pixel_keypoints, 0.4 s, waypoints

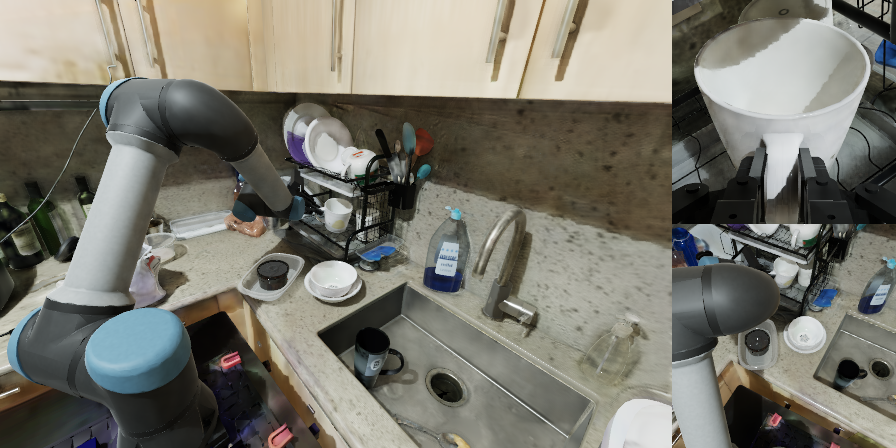R -66 -54 1044, 79 42 45, 11 63 -77, 14. Camera 579, 3 -91 -42

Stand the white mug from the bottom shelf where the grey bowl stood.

R456453496482473491483477502
